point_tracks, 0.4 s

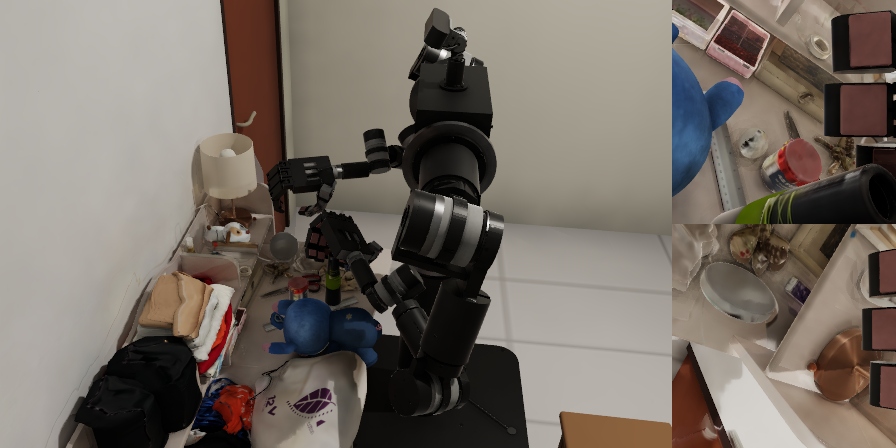R -138 -48 2082, -42 88 -22, -85 -30 44, 53, tips -26 92 160, -26 146 172, -32 167 148, -29 188 122. L -10 98 1911, 27 8 96, 89 35 -29, 25, tips -21 -99 155, -29 -138 154, -41 -139 116, -40 -158 90. Camera 1392, 0 -83 -56
0: (308.8, 175.9, 2.108)
1: (302.0, 212.0, 2.066)
2: (283.0, 205.4, 2.098)
3: (-0.026, 0.092, 0.160)
4: (-0.026, 0.146, 0.172)
5: (-0.032, 0.167, 0.148)
6: (-0.029, 0.188, 0.122)
10: (320.2, 256.3, 1.796)
11: (339.4, 260.7, 1.904)
12: (325.7, 255.0, 1.917)
13: (-0.021, -0.099, 0.155)
14: (-0.029, -0.138, 0.154)
15: (-0.041, -0.139, 0.116)
16: (-0.040, -0.158, 0.090)

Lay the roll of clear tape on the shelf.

0: (308.8, 175.9, 2.108)
1: (302.0, 212.0, 2.066)
2: (283.1, 205.4, 2.098)
4: (-0.026, 0.145, 0.172)
10: (329.3, 275.3, 1.828)
11: (346.7, 278.2, 1.938)
12: (333.4, 273.2, 1.949)
13: (-0.021, -0.099, 0.156)
14: (-0.029, -0.139, 0.155)
15: (-0.042, -0.139, 0.115)
